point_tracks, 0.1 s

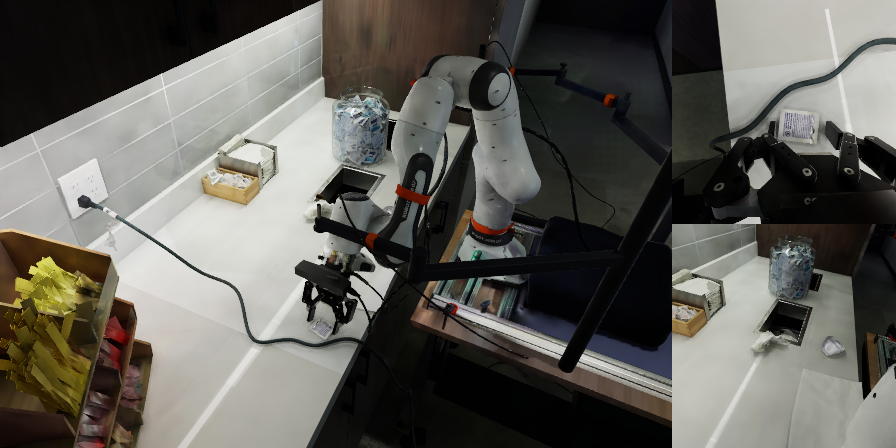R -33 256 1157, -22 93 28, -84 -33 43, 72. Camera 928, 2 -79 -62
0: (333.3, 282.8, 1.123)
1: (338.2, 333.4, 1.137)
2: (307.8, 317.8, 1.177)

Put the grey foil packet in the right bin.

0: (333.4, 282.9, 1.123)
1: (337.5, 333.1, 1.138)
2: (308.5, 318.3, 1.175)
